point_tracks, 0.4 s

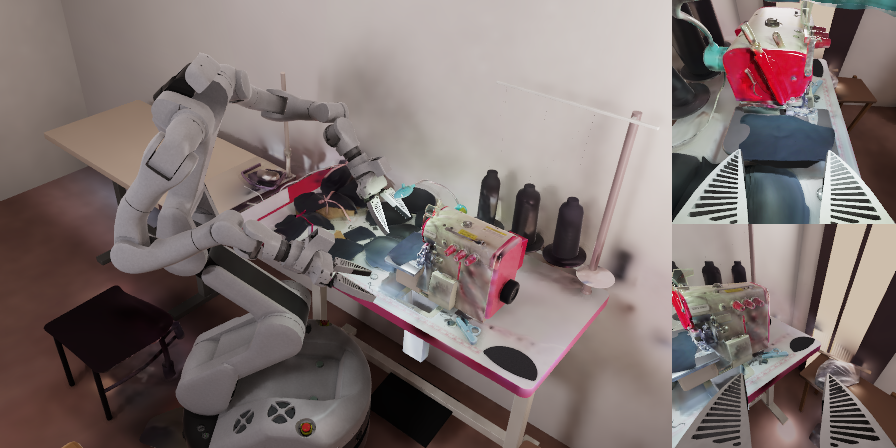R 86 161 1695, 89 37 27, 5 51 -86, 101. L 188 -4 2003, 53 84 3, -64 43 -64, 104. Camera 1299, 0 -83 -56
0: (328.2, 268.8, 1.663)
1: (366.6, 271.8, 1.747)
2: (370.9, 298.7, 1.643)
10: (375.8, 190.2, 1.999)
11: (384.5, 231.4, 1.963)
12: (407.5, 214.4, 2.043)

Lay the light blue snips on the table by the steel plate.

0: (347.9, 273.9, 1.673)
1: (382.6, 278.0, 1.761)
2: (390.5, 302.5, 1.662)
10: (365.6, 178.8, 2.011)
11: (374.4, 219.5, 1.975)
12: (397.6, 202.7, 2.055)
